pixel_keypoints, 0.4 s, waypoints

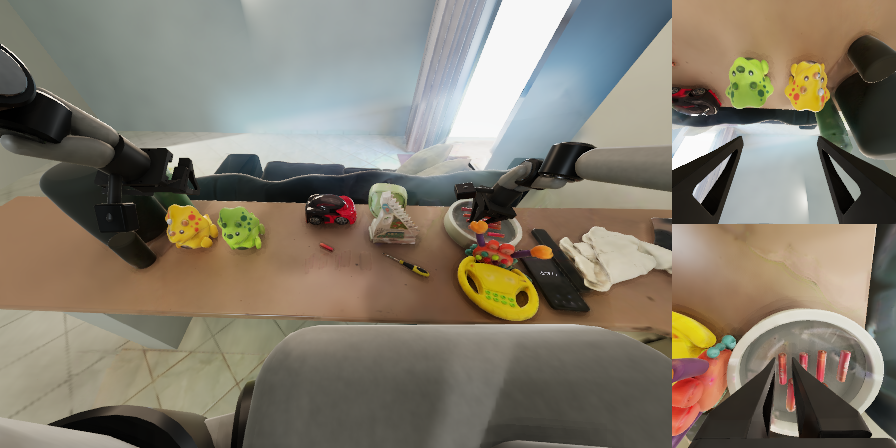R 399 -4 612, -17 66 73, 18 -71 68, 19. L -328 -68 426, -2 28 96, -100 2 -3, 90. Base. Camera 491, 0 -69 -73

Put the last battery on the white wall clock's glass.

R667423415632486422629469435 L279397500308450500367449500
